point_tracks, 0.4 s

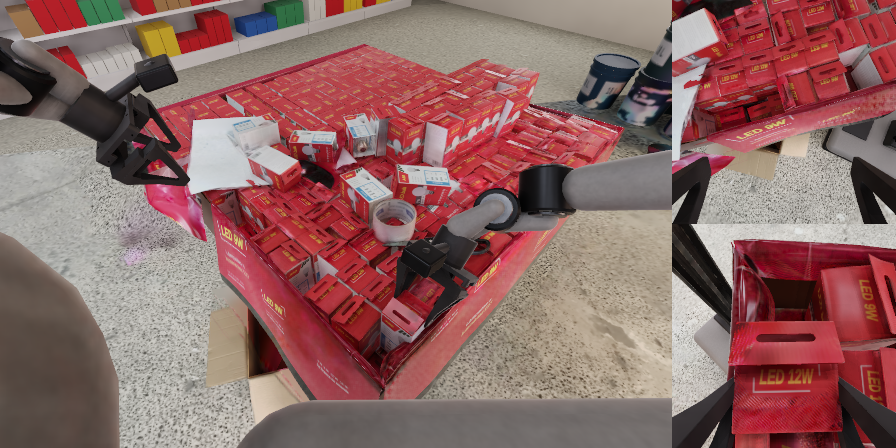R 119 130 512, -46 86 20, -68 -49 54, 55. L -235 -92 486, 53 38 76, 43 66 -62, 89. Base. Camera 500, -1 -69 -73
0: (454.6, 242.1, 0.488)
1: (433.7, 324.3, 0.492)
2: (394.3, 293.8, 0.533)
10: (85.8, 108.4, 0.395)
11: (181.2, 182.5, 0.453)
12: (171.4, 142.2, 0.520)
base: (0.000, 0.000, 0.000)

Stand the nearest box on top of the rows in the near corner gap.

0: (456.3, 239.0, 0.490)
1: (435.2, 320.6, 0.494)
2: (396.6, 291.1, 0.534)
10: (85.8, 108.4, 0.395)
11: (181.1, 182.5, 0.453)
12: (171.3, 142.1, 0.520)
